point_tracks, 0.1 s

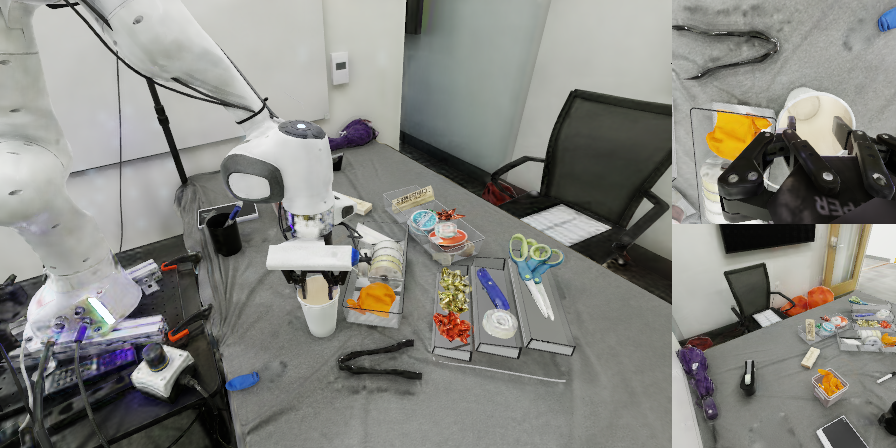R -37 141 705, 5 83 56, -100 -1 10, 49. Camera 623, -6 -82 -57
0: (313.0, 246.5, 0.637)
1: (334.9, 293.3, 0.701)
2: (301.3, 292.3, 0.708)

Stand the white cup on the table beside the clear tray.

0: (312.2, 245.3, 0.638)
1: (334.1, 291.8, 0.703)
2: (300.9, 290.9, 0.710)
